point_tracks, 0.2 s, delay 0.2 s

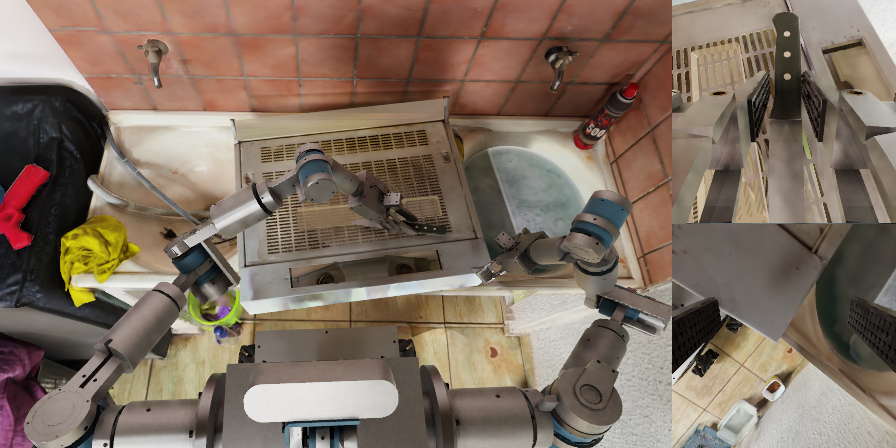R 369 80 1015, -6 12 99, 75 -65 12, 92. L 185 2 1032, 66 36 66, -11 92 -38, 25. Camera 1133, 1 -39 -92
0: (512.7, 254.9, 0.896)
1: (472.5, 272.8, 1.008)
2: (505.5, 242.0, 1.022)
10: (382.9, 206.0, 0.952)
11: (411.0, 233.5, 1.023)
12: (411.9, 216.4, 1.040)

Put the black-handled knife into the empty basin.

0: (514.4, 255.2, 0.896)
1: (474.0, 273.0, 1.008)
2: (507.0, 242.3, 1.022)
10: (380.0, 202.8, 0.938)
11: (409.2, 225.8, 1.014)
12: (409.6, 218.2, 1.021)
